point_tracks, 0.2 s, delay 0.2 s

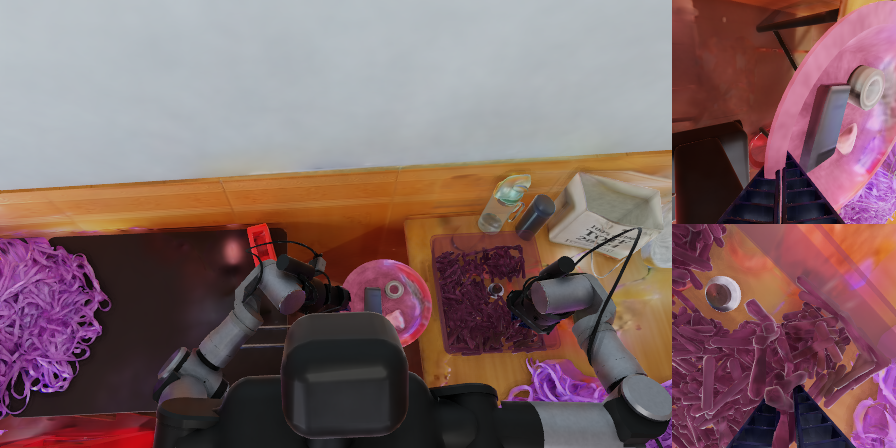R 463 248 1260, 1 32 95, 74 64 -23, 12. L 30 220 1273, 56 27 79, 82 -34 -46, 4. Camera 1331, 0 -42 -91
0: (534.1, 313.7, 1.147)
1: (511.6, 316.6, 1.264)
2: (521.9, 325.1, 1.256)
10: (320.7, 302.1, 1.179)
11: (351.5, 307.7, 1.268)
12: (343.7, 310.1, 1.279)

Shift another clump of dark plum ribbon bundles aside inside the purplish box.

0: (533.1, 315.6, 1.156)
1: (504.9, 313.5, 1.278)
2: (527.6, 332.3, 1.261)
10: (320.6, 302.2, 1.179)
11: (350.7, 308.0, 1.269)
12: (344.3, 309.9, 1.278)
